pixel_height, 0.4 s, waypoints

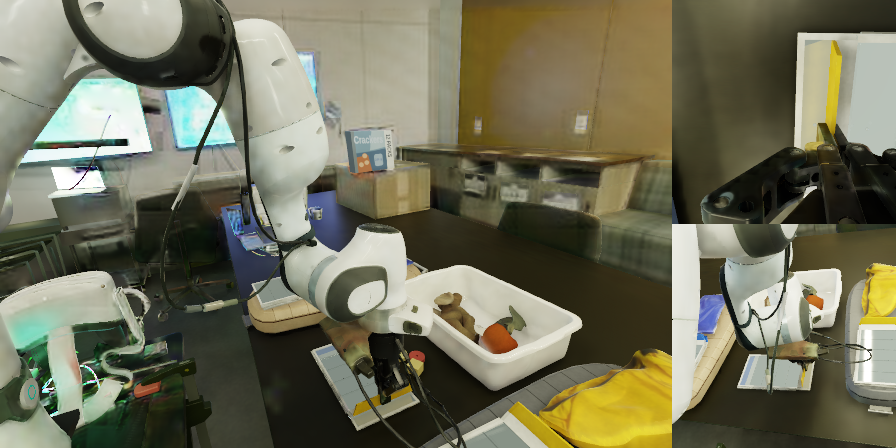R 60 516 517, 0 100 -1, -40 1 92, 4. Camera 546, -2 29 96, 100 7 0

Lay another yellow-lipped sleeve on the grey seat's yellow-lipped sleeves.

R383376077500501500496
